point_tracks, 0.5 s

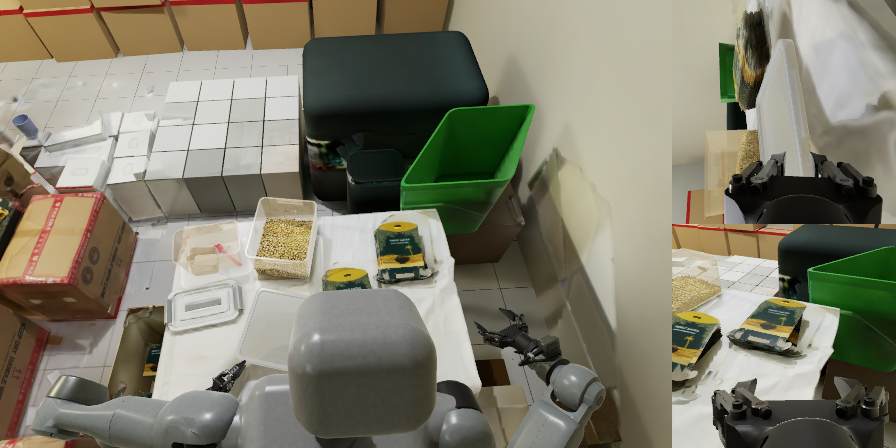R 438 266 1159, -33 -31 89, 90 -38 20, 89. L -298 453 1288, 58 -46 68, -18 74 65, 29. Camera 1346, -2 -54 -84
0: (518.2, 339.6, 1.052)
1: (471.8, 324.3, 1.148)
2: (503.1, 308.0, 1.170)
10: (213.8, 393.1, 1.206)
11: (242.8, 369.1, 1.304)
12: (243.3, 361.4, 1.272)

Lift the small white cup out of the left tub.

10: (203.3, 386.8, 1.153)
11: (233.5, 364.0, 1.257)
12: (234.2, 353.9, 1.224)
